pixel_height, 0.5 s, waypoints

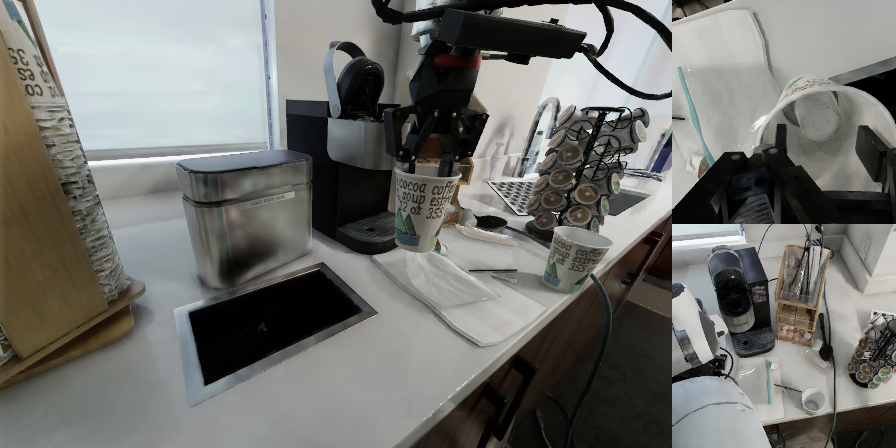R 129 100 370, 0 100 -2, -97 -1 -25, 54. Camera 329, 2 42 91, 100 -4 0

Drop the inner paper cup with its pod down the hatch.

R368190213502493500501
